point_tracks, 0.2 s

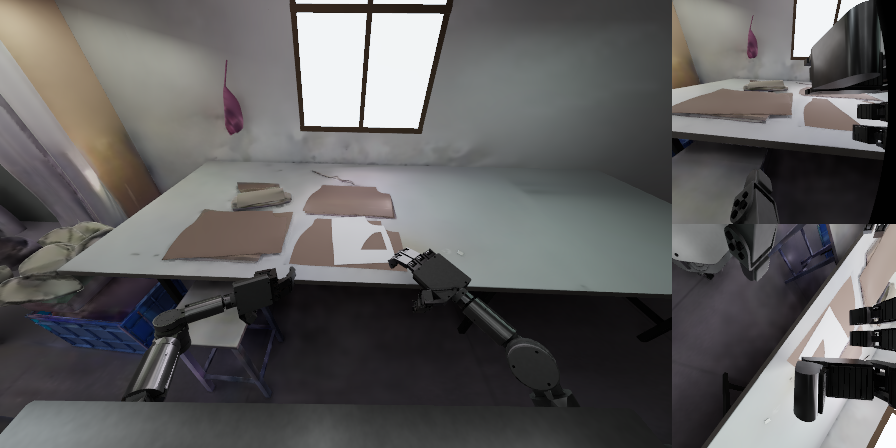R 235 191 668, -13 60 79, 5 80 -60, 124, tips -60 -28 152, -102 -169 146, -78 -190 142, -6 -90 64. L -258 221 792, -37 6 93, 75 -57 34, 129, tips -62 47 147, -94 191 126, -73 218 120, -11 105 32. Base. Camera 778, 1 -79 -61
0: (431.4, 269.2, 0.573)
1: (407.2, 265.0, 0.711)
2: (419.3, 310.7, 0.625)
3: (-0.060, -0.028, 0.152)
4: (-0.102, -0.169, 0.146)
5: (-0.078, -0.190, 0.142)
6: (-0.006, -0.090, 0.064)
10: (267.8, 292.4, 0.681)
11: (282.1, 271.5, 0.817)
12: (246.9, 298.8, 0.767)
13: (-0.062, 0.047, 0.147)
14: (-0.094, 0.191, 0.126)
15: (-0.073, 0.218, 0.120)
16: (-0.011, 0.105, 0.032)
base: (0.000, 0.000, 0.000)

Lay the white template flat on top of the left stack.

0: (431.5, 269.2, 0.573)
1: (407.2, 265.0, 0.711)
2: (419.3, 310.8, 0.625)
5: (-0.079, -0.190, 0.142)
10: (281.5, 277.5, 0.690)
11: (291.8, 260.7, 0.828)
12: (262.6, 292.5, 0.773)
14: (-0.095, 0.192, 0.126)
15: (-0.074, 0.219, 0.119)
